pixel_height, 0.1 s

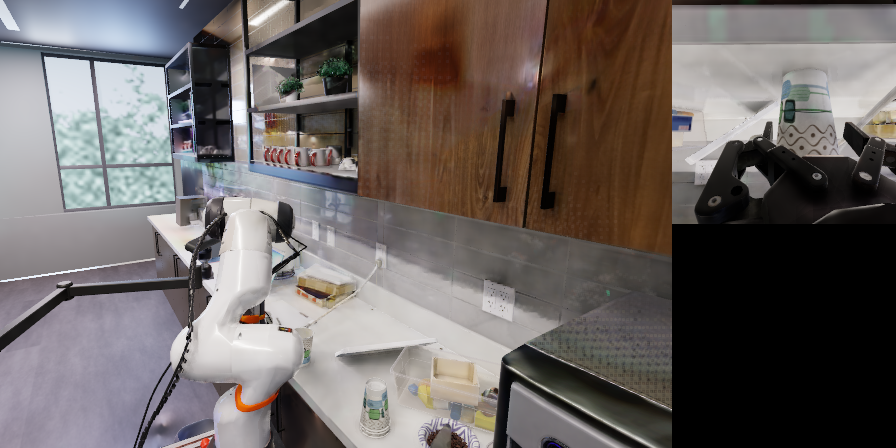R -134 716 1284, 73 49 48, -54 -2 84, 85. Camera 786, 0 21 98, 100 0 0

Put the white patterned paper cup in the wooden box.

R303344073499500500500
